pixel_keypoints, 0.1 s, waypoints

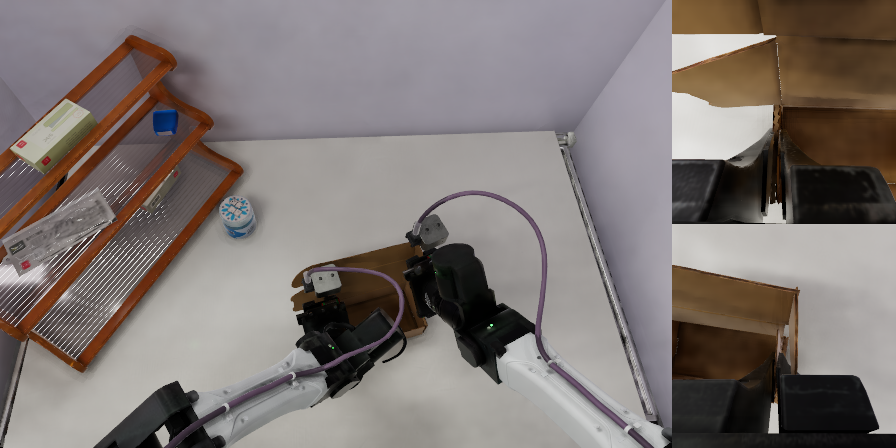R 137 103 865, -32 -31 89, 91 -37 20, 3. L -26 179 892, -23 -35 91, 96 -26 15, 8. Camera 918, 1 -46 -89

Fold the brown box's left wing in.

R593640497564582499581578497 L500711502490650501479654502
